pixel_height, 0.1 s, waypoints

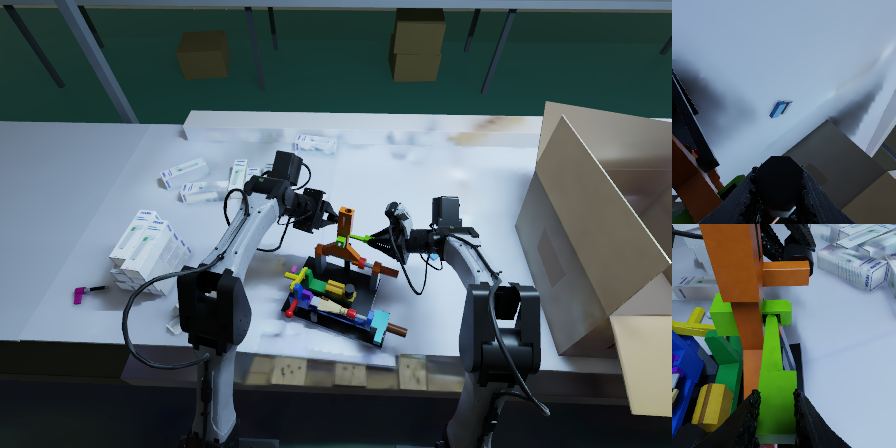R 87 693 499, -89 35 27, 36 20 91, 17. L -15 670 553, 64 71 28, 30 -57 76, 19. Camera 872, -1 78 62, 100 1 0

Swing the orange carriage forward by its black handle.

R372241179502499500483 L332218203499499499481
